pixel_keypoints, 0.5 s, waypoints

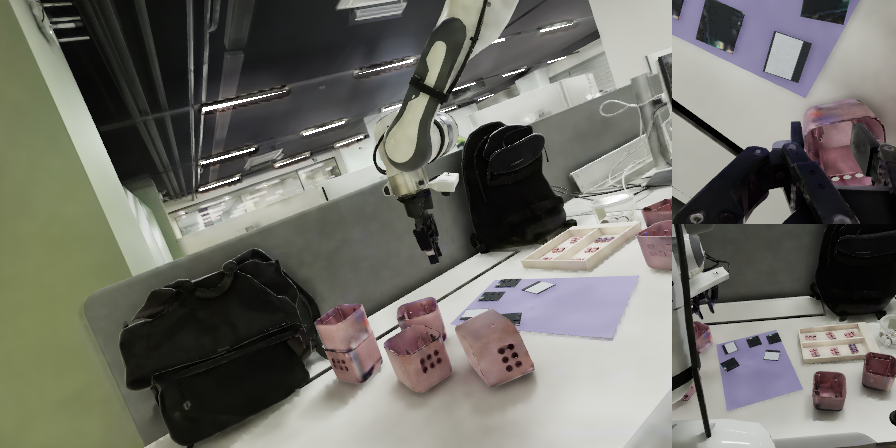R 240 76 800, 37 92 13, -40 28 -88, 36. Camera 399, -36 -93 -7

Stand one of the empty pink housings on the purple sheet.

R557531570573593552574601557
